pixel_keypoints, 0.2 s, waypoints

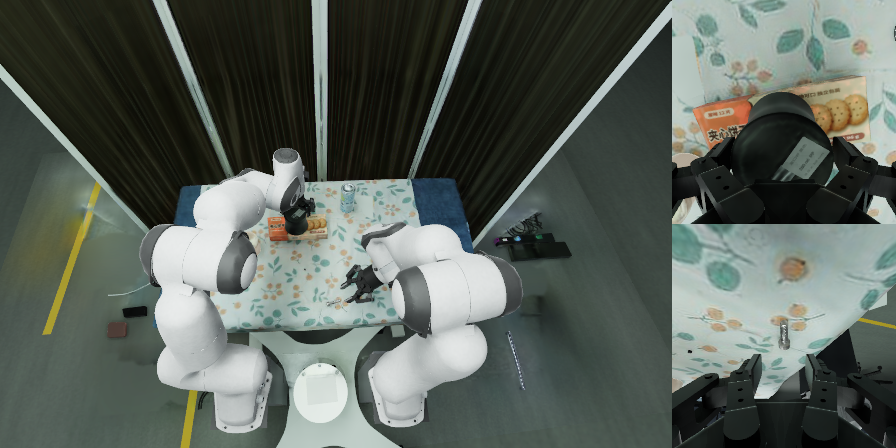R 38 237 1198, -69 53 50, 33 84 -44, 40. L -148 -40 1279, -2 48 88, 99 10 -3, 85. Camera 1238, 2 -48 -88

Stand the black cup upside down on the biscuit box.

R537579500508589502515617498 L457457499474486499446482499
